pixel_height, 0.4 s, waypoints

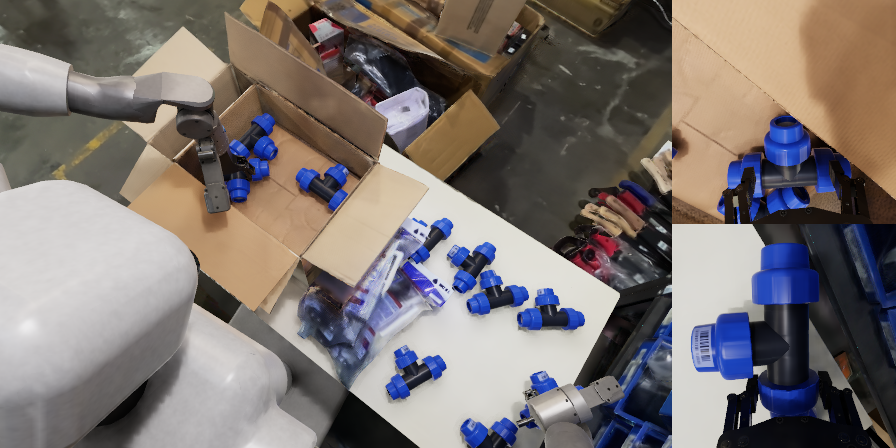R 437 970 -75, 30 95 -10, 35 -20 -92, 56. L -233 824 417, 0 100 0, -99 0 -15, 71. Camera 1058, 0 94 35, 100 0 0

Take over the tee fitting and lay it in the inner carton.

R518356131536485520459 L231176247500500500501
